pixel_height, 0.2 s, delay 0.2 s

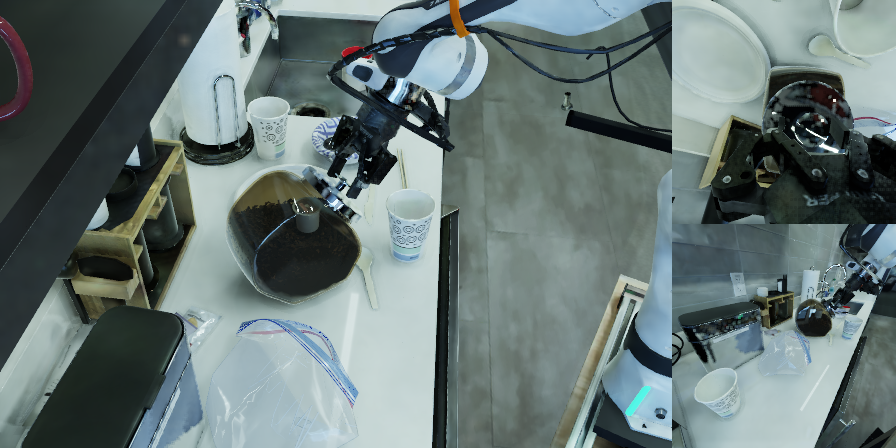R 12 750 964, -47 85 -25, 49 1 -87, 62. Camera 915, 0 66 75, 100 0 0

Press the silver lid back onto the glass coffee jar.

R355162206499500500499
